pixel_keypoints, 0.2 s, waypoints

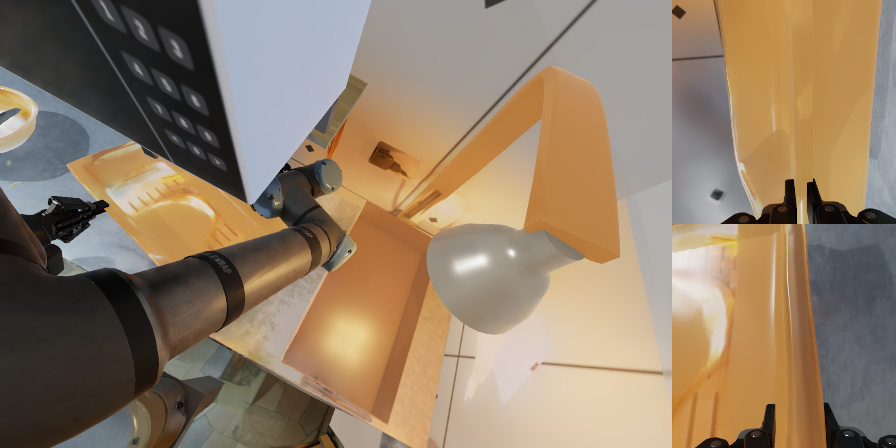R -238 -68 738, -72 12 69, 56 -49 67, 33. L -562 -41 580, 31 -46 83, -54 64 55, 11. Camera 772, 27 -49 -83

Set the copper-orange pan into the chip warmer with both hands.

R448454489423466508429462478 L204495507272467499272458509
